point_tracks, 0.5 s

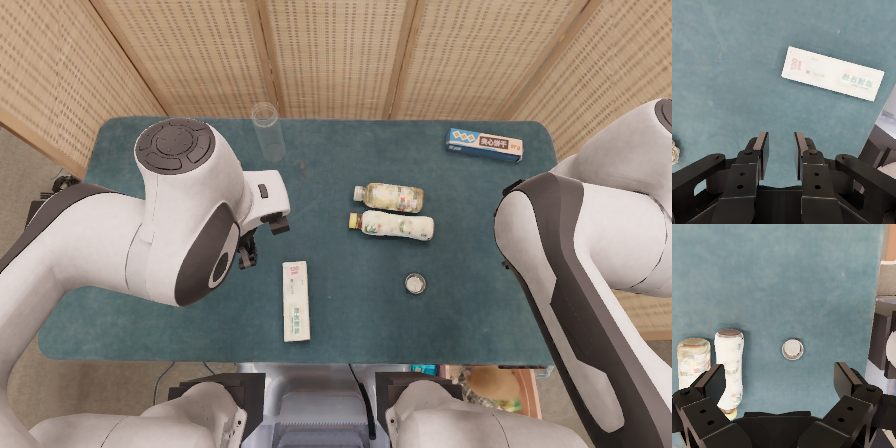R 297 26 599, -4 35 94, -1 94 -35, 85. L -160 33 618, -5 32 95, 32 90 -29, 21. Camera 877, 2 -35 -94
0: (546.8, 213.3, 0.487)
1: (499.6, 211.3, 0.617)
2: (509.5, 268.0, 0.581)
10: (231.9, 220.2, 0.504)
11: (250.7, 252.7, 0.612)
12: (245.3, 231.9, 0.624)

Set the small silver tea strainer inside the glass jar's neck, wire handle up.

0: (556.9, 214.7, 0.484)
1: (507.2, 214.0, 0.615)
2: (519.3, 270.9, 0.576)
10: (282.6, 227.4, 0.530)
11: (294.9, 257.9, 0.636)
12: (285.5, 239.2, 0.648)
